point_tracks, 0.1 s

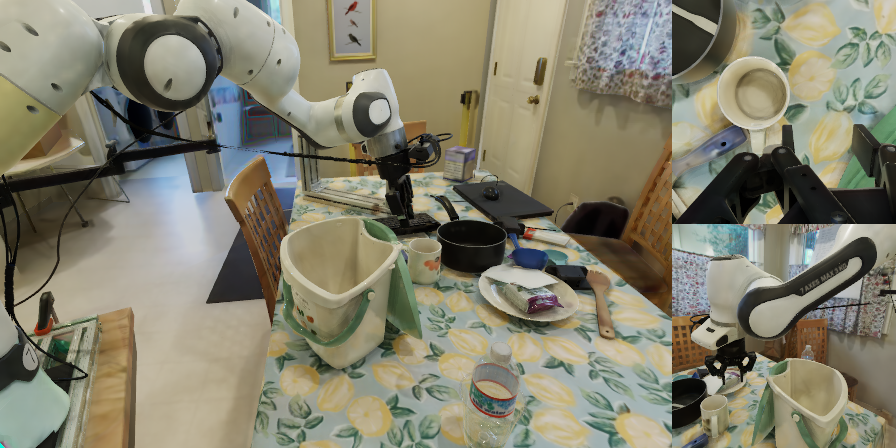R 172 -11 909, 30 90 32, -38 42 -82, 44. Camera 598, -5 -90 -44
0: (394.9, 172.5, 0.870)
1: (410.2, 214.0, 0.936)
2: (404.3, 225.0, 0.883)

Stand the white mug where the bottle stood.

0: (400.2, 182.8, 0.887)
1: (415.6, 221.5, 0.955)
2: (412.7, 233.3, 0.901)
